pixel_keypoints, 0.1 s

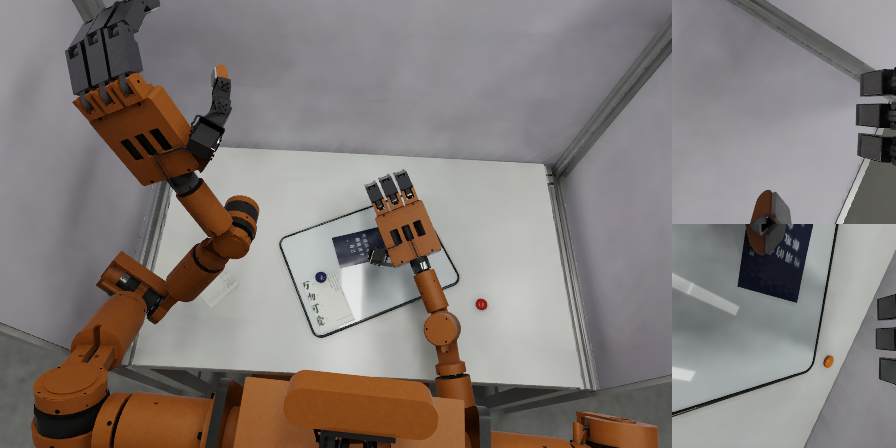R 128 27 1248, 4 34 94, -53 81 -27, 114, tips -129 -30 147, -226 -162 111, -204 -195 108, -177 -221 95. L -224 -250 748, 32 -63 71, -89 -46 -1, 100, tips -132 47 138, -192 158 118, -169 189 118, -140 213 106. Camera 1214, 2 -42 -91

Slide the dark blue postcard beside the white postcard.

R539496508548492509527556502t500500500m500500500r501501501 L312312500325236500390287500t500501499i500500500m500500500r501500500
